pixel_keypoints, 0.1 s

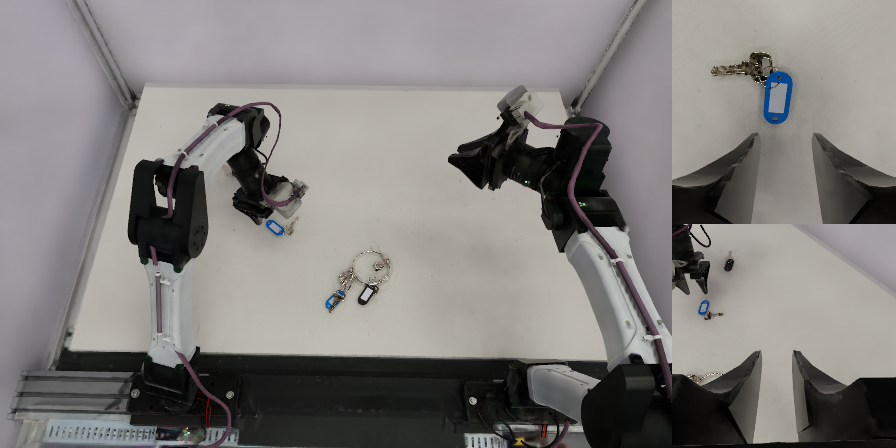R 206 -118 818, -75 -46 48, 65 -65 38, 20. L -149 -21 1052, 33 69 64, -58 69 -43, 38. Camera 956, 0 -50 -87

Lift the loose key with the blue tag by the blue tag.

R690439500617404501629385499 L411428510427504510445473512
